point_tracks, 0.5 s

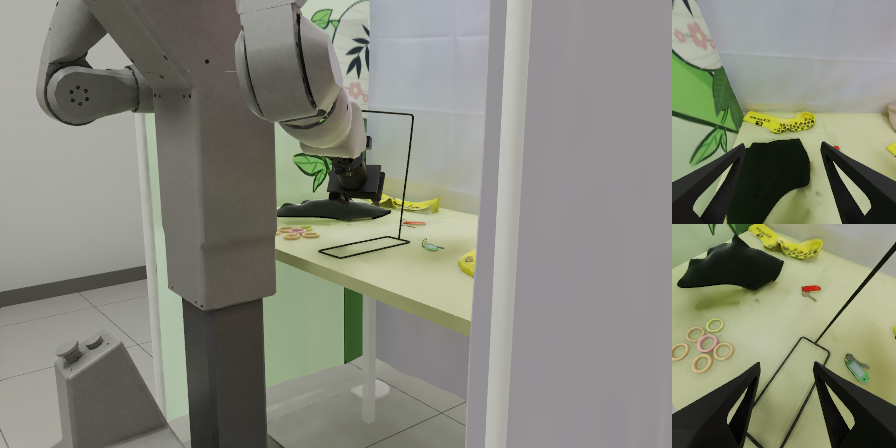R 56 -48 1327, 22 50 84, 96 5 -28, 63. L -18 -288 1593, 75 26 61, 60 13 -79, 89. Camera 338, -1 -98 -22
0: (350.8, 169.1, 1.226)
1: (343.5, 200.7, 1.338)
2: (381.1, 202.0, 1.315)
10: (291.7, 93.4, 1.520)
11: (341.8, 111.1, 1.550)
12: (316.5, 111.6, 1.636)

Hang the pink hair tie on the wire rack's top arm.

0: (318.6, 174.7, 1.297)
1: (293.6, 208.0, 1.388)
2: (330.4, 205.7, 1.406)
10: (291.0, 93.0, 1.521)
11: (341.1, 110.7, 1.551)
12: (315.8, 111.2, 1.637)
